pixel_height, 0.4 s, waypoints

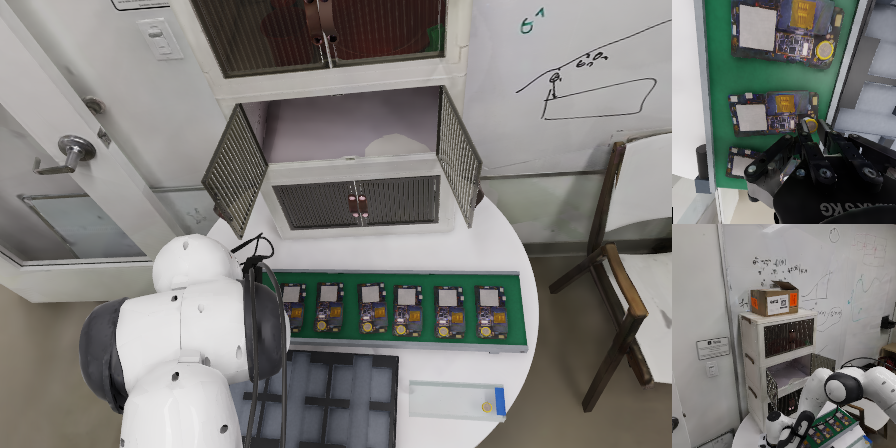R -399 1095 429, 1 100 -1, 7 -1 -100, 20. Camera 1166, -13 84 53, 99 15 0

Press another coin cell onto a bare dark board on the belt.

R242322057501500500480
